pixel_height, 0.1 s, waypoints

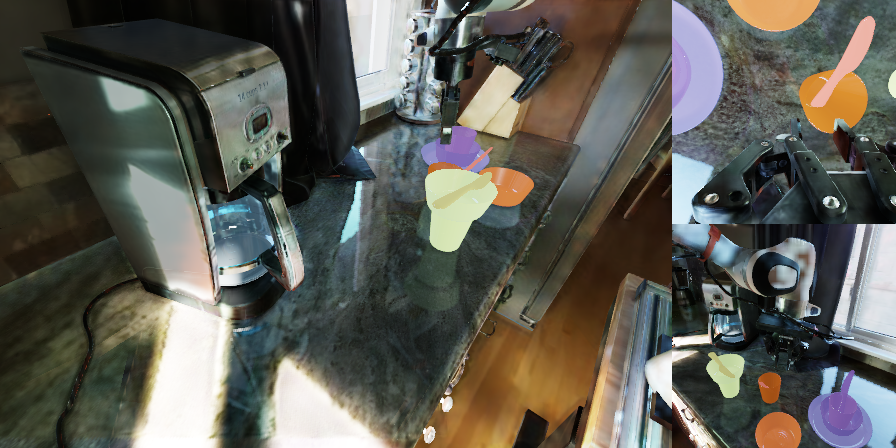R 241 274 675, 7 99 -12, -27 -10 -96, 31. Camera 420, 1 61 79, 100 -1 0

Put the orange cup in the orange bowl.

R445139138498494512501
